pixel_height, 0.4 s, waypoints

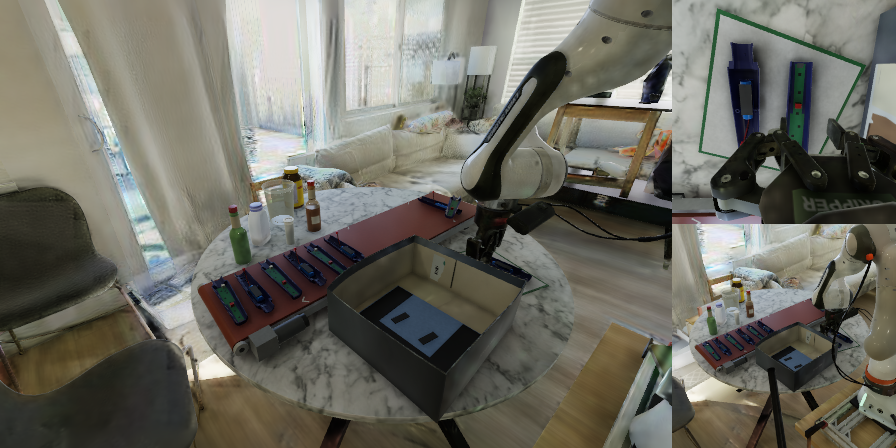R 356 463 643, -2 100 -1, -79 -2 -61, 56. Camera 510, -1 46 89, 100 3 0

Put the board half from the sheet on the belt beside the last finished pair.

R479263040502500498501
